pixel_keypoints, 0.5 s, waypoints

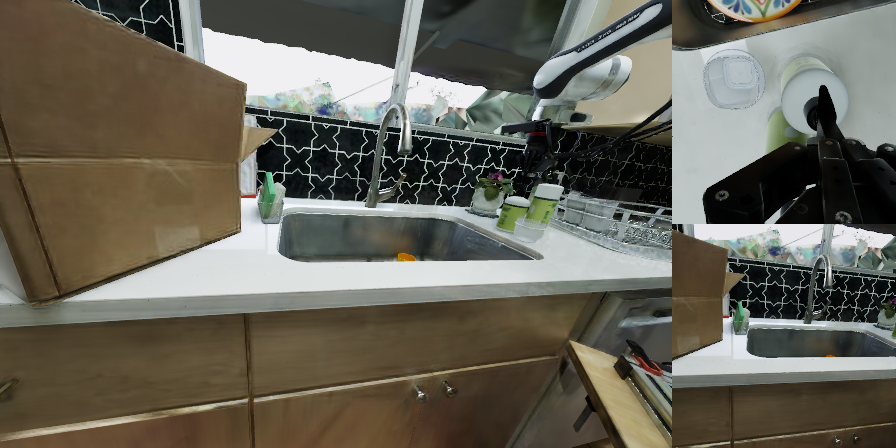R 636 -145 705, -10 94 34, 5 -33 94, 0. Camera 212, 10 -94 -33

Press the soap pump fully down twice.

R699394512688449511683448511
